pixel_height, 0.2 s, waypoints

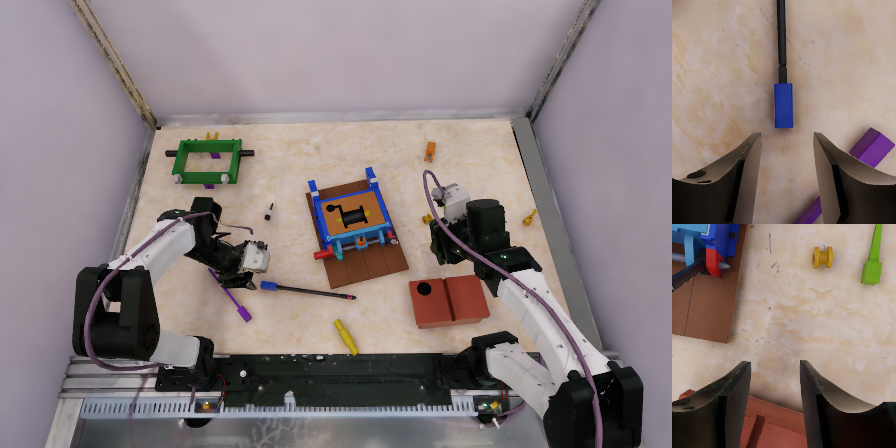R 211 829 419, -31 68 67, 91 0 42, 36. L -215 885 360, 68 72 -10, -16 1 -99, 39. Camera 945, -3 87 49, 100 3 0

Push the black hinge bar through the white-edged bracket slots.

R441243116500500500501 L263281044500500502501
